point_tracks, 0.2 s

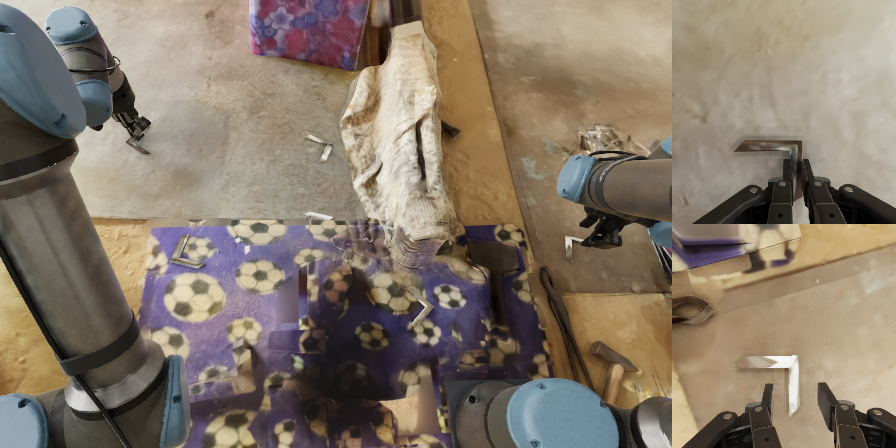R 559 21 971, -7 46 89, 19 -87 46, 45. L -465 -211 1014, -8 40 91, -84 -52 16, 11. Camera 872, 8 -44 -89
0: (622.0, 207.0, 0.865)
1: (588.0, 246.4, 0.956)
2: (585.8, 221.0, 0.986)
10: (116.2, 99.0, 0.905)
11: (130.9, 129.8, 1.017)
12: (141.2, 136.4, 1.012)

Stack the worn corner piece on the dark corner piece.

0: (621.9, 207.0, 0.865)
1: (588.0, 246.3, 0.956)
2: (585.8, 221.1, 0.986)
10: (114.7, 96.1, 0.898)
11: (131.6, 128.4, 1.009)
12: (138.2, 132.6, 1.006)
